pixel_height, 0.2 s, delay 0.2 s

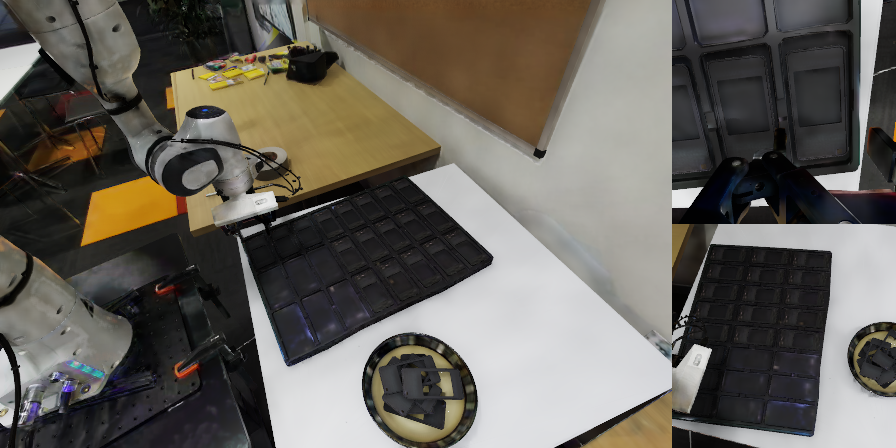R -271 606 571, 0 100 1, -94 0 -34, 63. Camera 696, -7 71 70, 100 10 0

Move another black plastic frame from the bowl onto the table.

R254234096500502500501
